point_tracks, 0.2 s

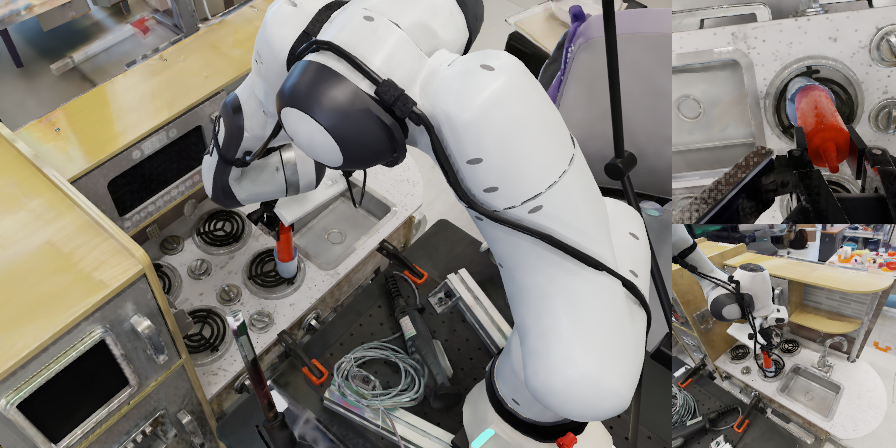R -103 13 1174, -2 64 77, -74 51 -44, 31. Camera 1077, 0 -63 -78
0: (279.2, 187.9, 1.082)
1: (293.0, 223.8, 1.186)
2: (272.2, 237.4, 1.163)

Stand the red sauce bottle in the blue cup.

0: (278.1, 191.9, 1.099)
1: (285.9, 230.6, 1.196)
2: (277.9, 235.9, 1.187)
